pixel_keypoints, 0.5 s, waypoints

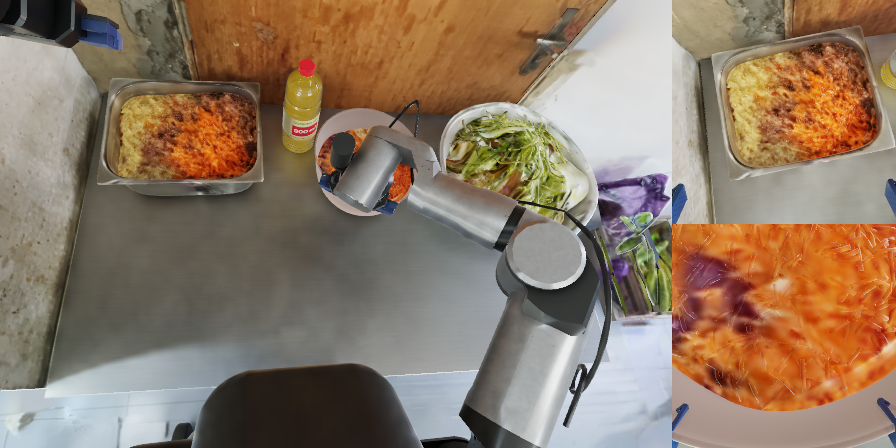R 40 -54 856, -5 9 99, 93 37 2, 101. L -312 -219 450, -10 -22 97, 98 13 13, 101. Camera 876, 16 -36 -92

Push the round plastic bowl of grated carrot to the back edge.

R530430518499432516548461515
